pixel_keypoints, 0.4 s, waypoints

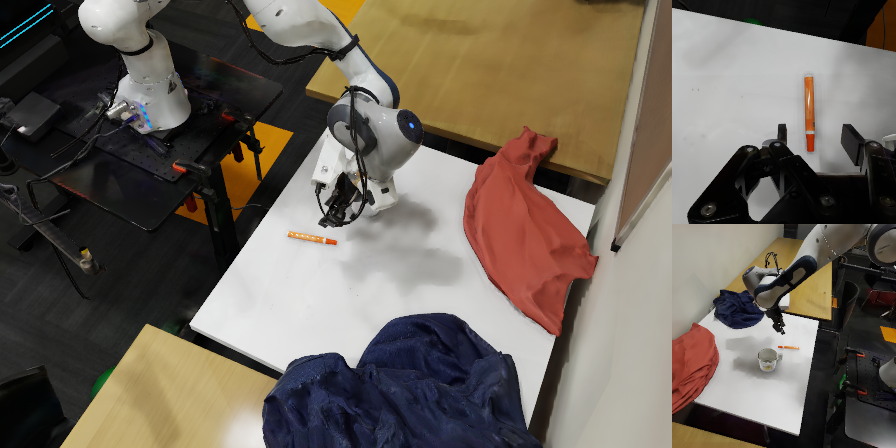R -21 -24 1352, -47 46 75, 23 -76 61, 56. Camera 1219, 0 -59 -81

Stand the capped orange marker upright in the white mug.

R526483551494530549501493545
